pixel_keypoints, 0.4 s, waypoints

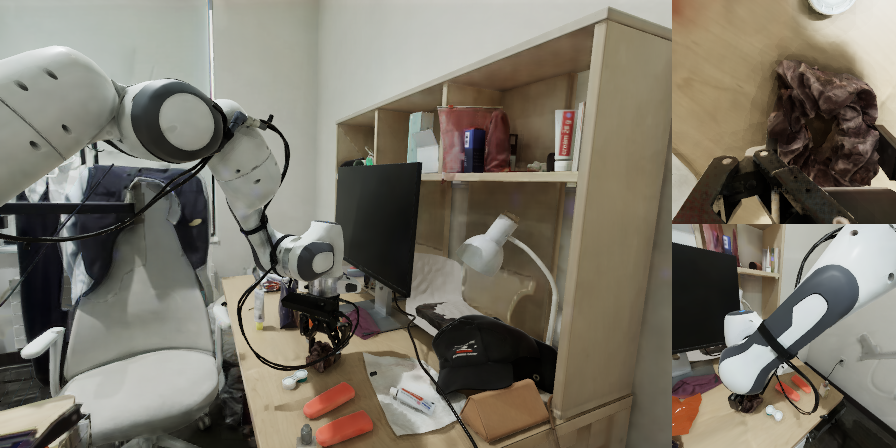R -32 337 848, -2 99 13, -86 -9 51, 70. Camera 461, 2 -99 -13

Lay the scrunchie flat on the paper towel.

R489608493496679506480672481
